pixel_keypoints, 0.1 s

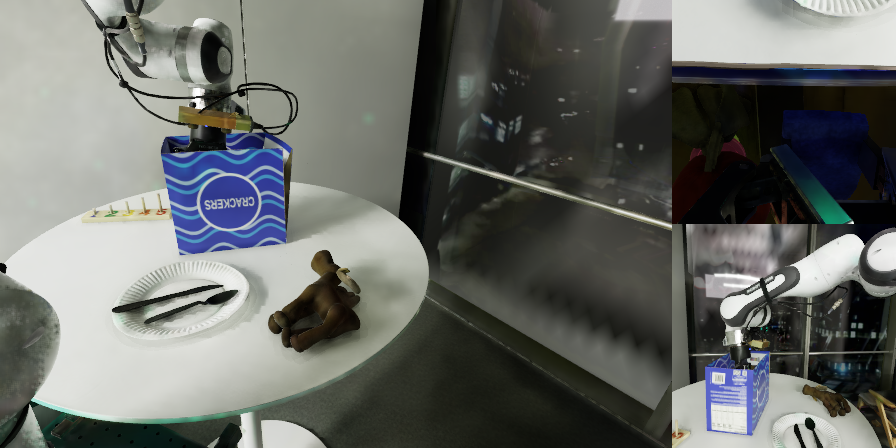R -294 -71 834, -13 96 23, -93 -4 -37, 50. Camera 435, 4 -90 -44

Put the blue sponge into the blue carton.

R373388518380467510366467528
